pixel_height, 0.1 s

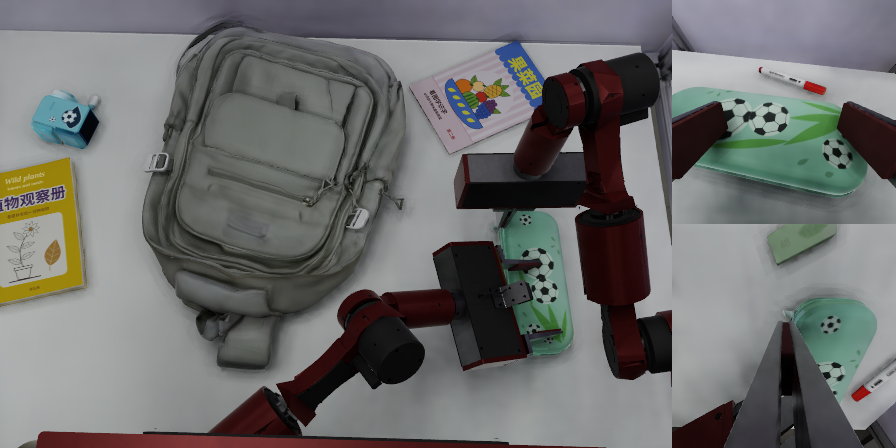R 239 904 345, 0 100 -7, 100 0 1, 0. L 281 911 226, 87 46 18, 20 0 -98, 92. Camera 969, 0 94 35, 100 0 0

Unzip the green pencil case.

R503217065500500500500 L538300055499501503499
